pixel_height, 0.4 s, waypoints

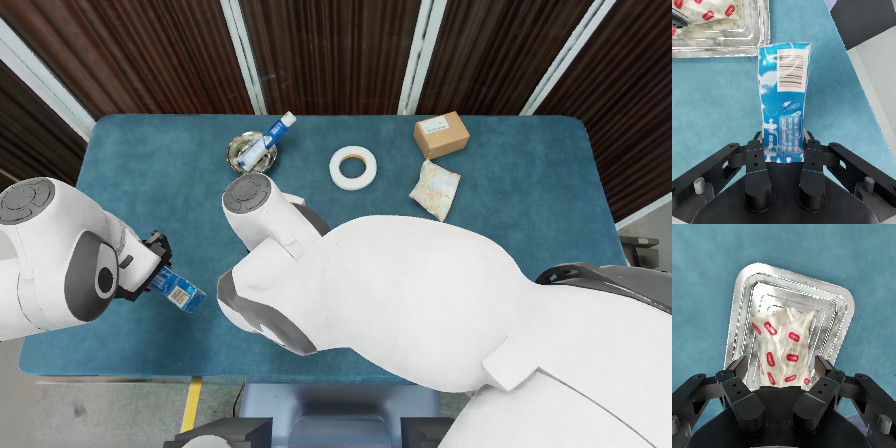R -105 764 213, 5 100 -4, 96 -6 -29, 85. L -359 701 183, 0 100 -1, -53 -1 -85, 40. Camera 831, -1 92 38, 100 1 0

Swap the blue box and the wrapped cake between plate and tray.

R299262135499500501499 L176275129500500500499
